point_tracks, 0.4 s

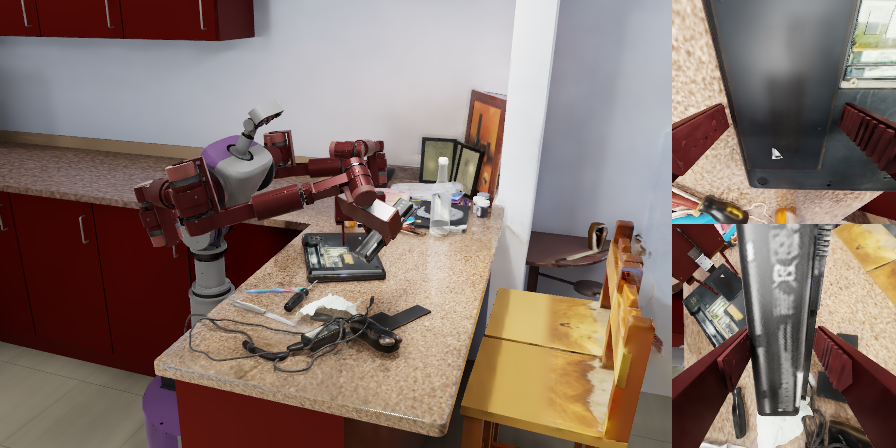R 111 30 1608, 24 53 82, 76 42 -49, 51. L 76 53 1995, 0 94 33, -99 4 -9, 92. Camera 778, 0 -94 -34
0: (369.3, 210.7, 1.510)
1: (367.5, 229.8, 1.626)
2: (388.9, 241.4, 1.591)
10: (359.5, 205.2, 1.955)
11: (342.1, 240.8, 1.990)
12: (376.1, 239.4, 2.000)

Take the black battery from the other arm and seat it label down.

0: (366.8, 204.9, 1.521)
1: (372.8, 222.0, 1.632)
2: (381.8, 227.2, 1.618)
10: (360.7, 194.0, 1.949)
11: (346.0, 230.0, 1.982)
12: (374.2, 229.0, 1.992)
